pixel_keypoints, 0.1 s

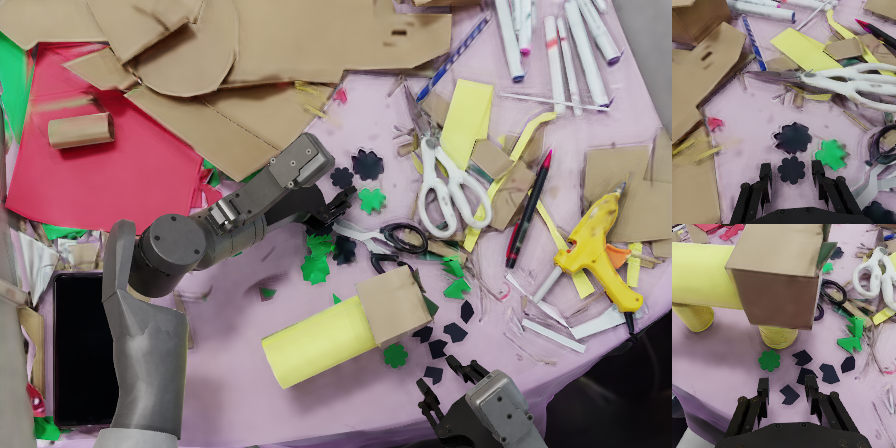R 113 167 972, -50 -51 70, 79 -59 13, 34. L 0 -53 1056, 67 -34 66, 58 80 -18, 39. Camera 1039, 0 -22 -98

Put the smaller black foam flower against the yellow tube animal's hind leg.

R674843500587750500621709500 L429483502514459502488405501
